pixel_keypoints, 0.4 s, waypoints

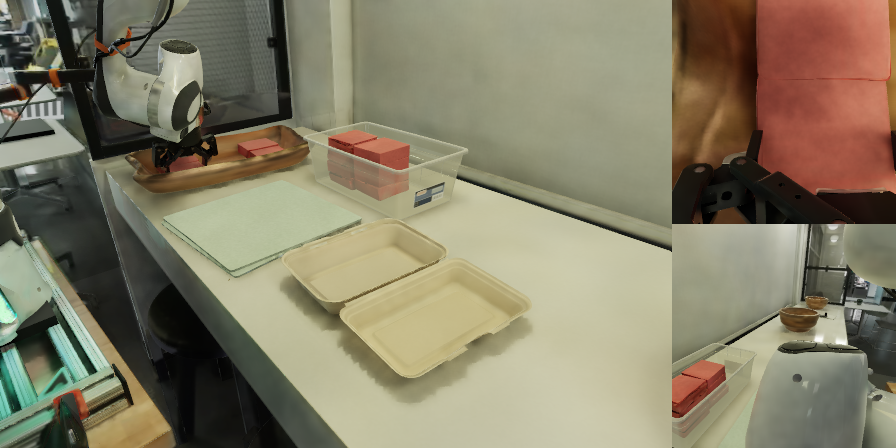R -374 -131 1142, -21 62 75, 85 -26 45, 88. Camera 409, -5 -89 -45

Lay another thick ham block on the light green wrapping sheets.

R350371503330433503373419503
